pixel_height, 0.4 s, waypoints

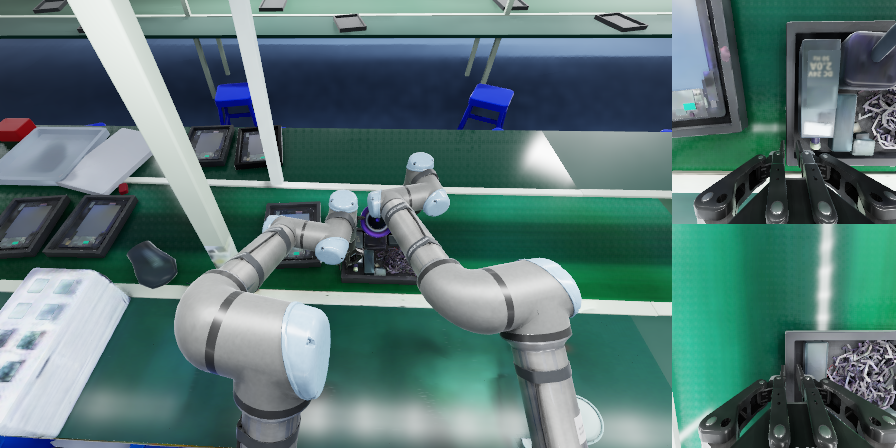R 242 927 754, 1 100 -1, -5 -1 -100, 21. L 7 921 594, 0 100 0, 100 0 -4, 20. Camera 965, -1 76 64, 100 2 0

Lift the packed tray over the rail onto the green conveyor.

R417213142501500500520 L337251146501500500520
